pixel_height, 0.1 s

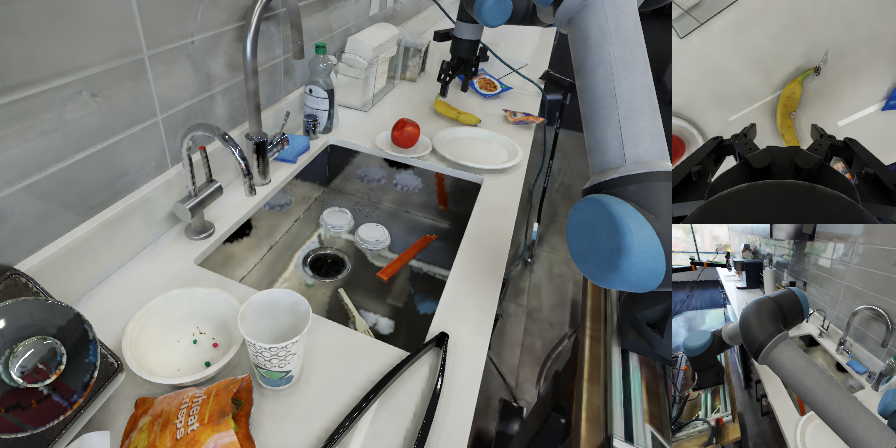R 368 435 1206, 0 100 0, 80 0 59, 85. Camera 512, 3 61 79, 100 -5 0

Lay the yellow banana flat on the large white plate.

R454094073500500500499
